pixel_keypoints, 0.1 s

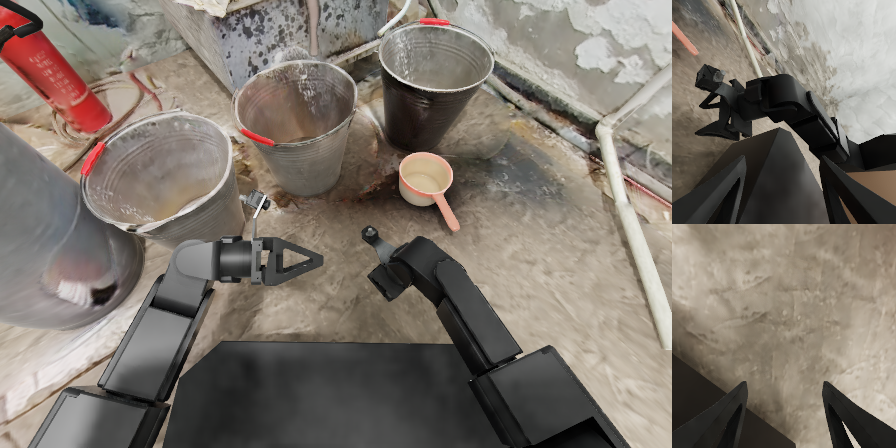R 115 118 661, -12 34 93, 75 -58 31, 58. L -36 55 472, 98 2 18, 18 -5 -98, 57. Base. Camera 823, -1 -50 -87

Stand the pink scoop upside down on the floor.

R570563500540595502563564498 L399552500480555505475550495 B510502492
